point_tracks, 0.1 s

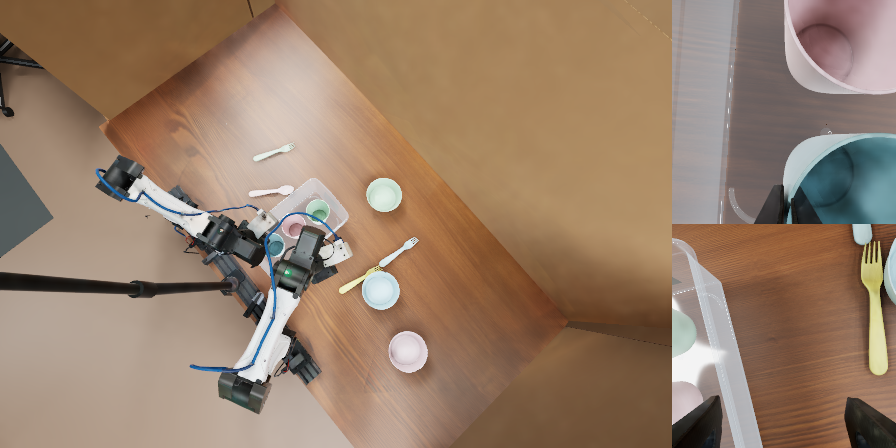R -25 94 985, 35 -6 94, 43 90 -10, 60. L -223 41 1098, 37 -5 93, 71 66 -25, 5. Camera 1168, 0 -22 -98
0: (309.3, 264.4, 0.872)
1: (321.1, 244.4, 0.989)
2: (333.1, 269.8, 0.981)
10: (242.1, 240.4, 0.986)
11: (268.1, 239.6, 1.095)
12: (263.0, 234.4, 1.101)

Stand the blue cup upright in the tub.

0: (309.4, 264.4, 0.872)
1: (321.2, 244.4, 0.988)
2: (333.2, 269.9, 0.981)
10: (242.1, 240.4, 0.986)
11: (270.8, 242.3, 1.091)
12: (260.3, 231.7, 1.104)
